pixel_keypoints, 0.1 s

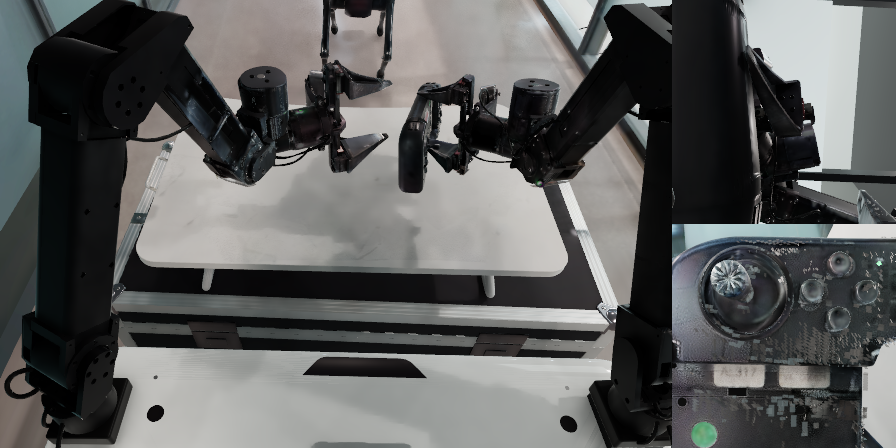R 146 -176 799, -77 -33 55, 11 78 61, 79. L 68 -166 709, 94 -25 23, -1 -70 -72, 88. Camera 619, 1 -66 -75

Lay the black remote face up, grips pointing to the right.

R655360493587310505586358477 L467369510545297520540391512
